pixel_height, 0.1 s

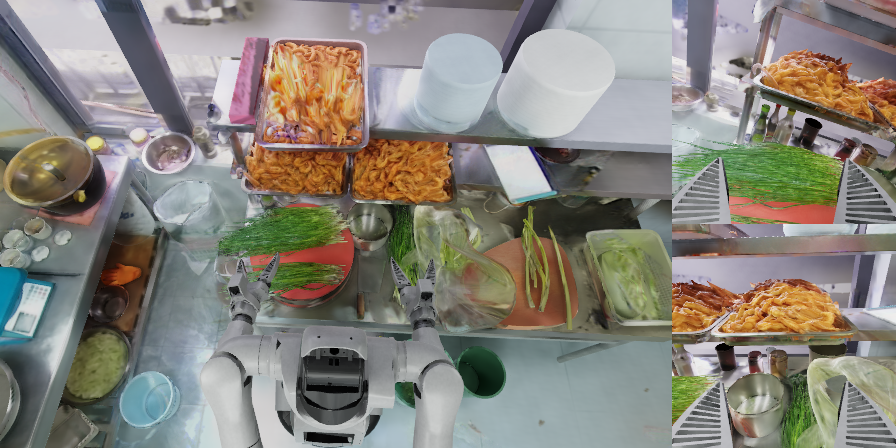R 272 1207 496, 1 34 94, 100 2 -2, 119. L -227 1231 509, 6 38 92, 95 -30 6, 119. Camera 1602, 2 89 46, 100 -2 0

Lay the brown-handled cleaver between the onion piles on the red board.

R411262390498499500500
